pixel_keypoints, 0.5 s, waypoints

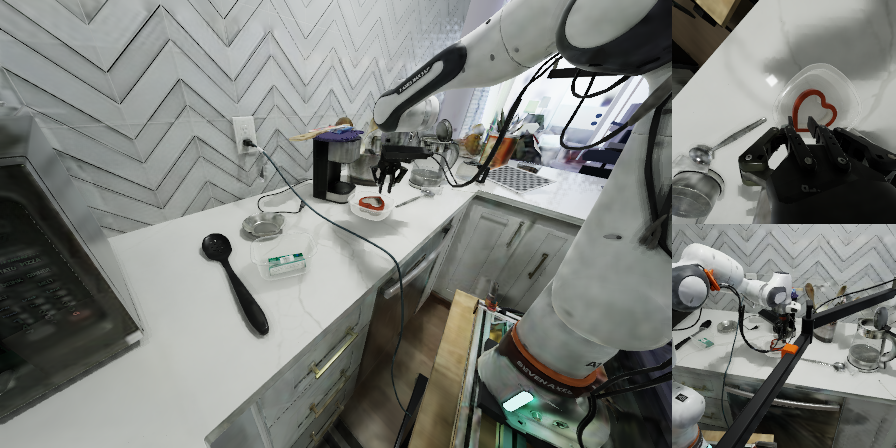R 184 -128 821, -5 85 52, -99 1 -12, 32. Camera 409, 6 -85 -53

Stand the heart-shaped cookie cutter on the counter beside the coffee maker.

R551427551553469549538470548
